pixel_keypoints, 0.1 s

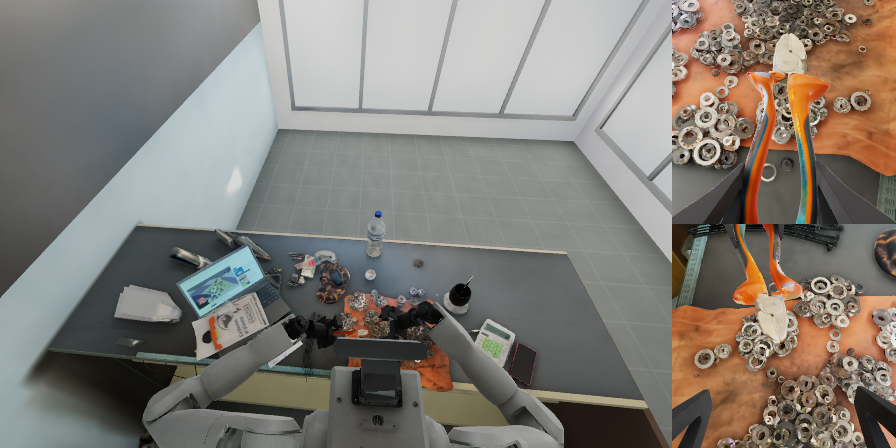R 179 405 1161, -70 45 56, 6 -74 67, 90. L 10 436 1170, 71 37 60, 20 71 -68, 44. Camera 1247, -1 -68 -74

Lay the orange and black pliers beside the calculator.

R571643500 L488643516510661520510653494
